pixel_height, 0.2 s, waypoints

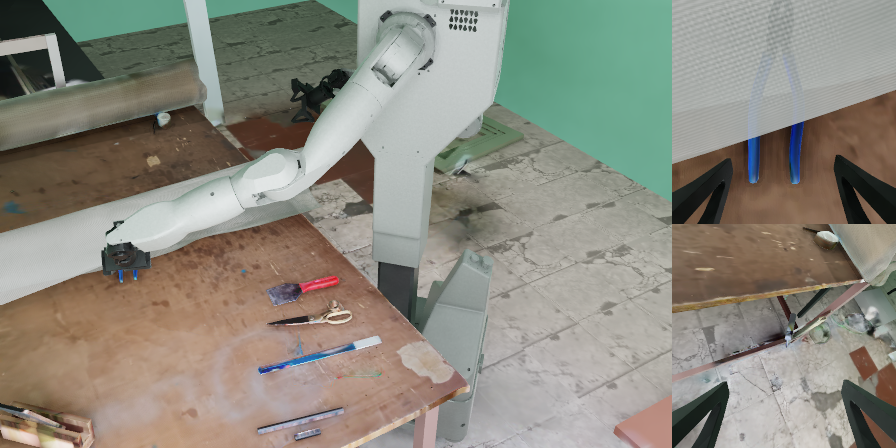R -145 1149 2383, -77 60 22, -5 -40 92, 89. L -564 1250 1624, -13 79 59, 98 0 22, 78. Base. Camera 1297, 0 56 83, 100 0 0

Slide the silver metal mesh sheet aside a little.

R294110147500500500500 L129267045500499499501 B500500500
